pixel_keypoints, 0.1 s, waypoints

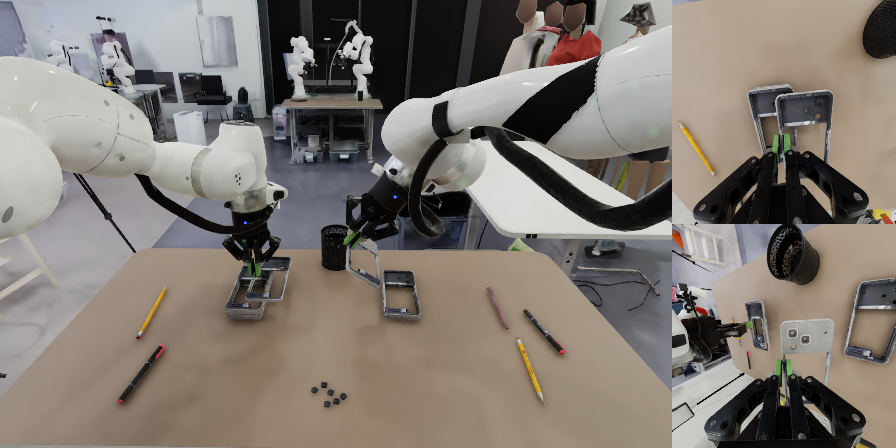R 34 36 812, -56 72 41, 83 52 22, 5. L -193 108 898, -2 88 47, 100 3 -1, 5. Camera 585, 0 -89 -46

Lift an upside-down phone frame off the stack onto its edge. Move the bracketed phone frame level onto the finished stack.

R553466495510519492517526491 L403500504413566504405566504
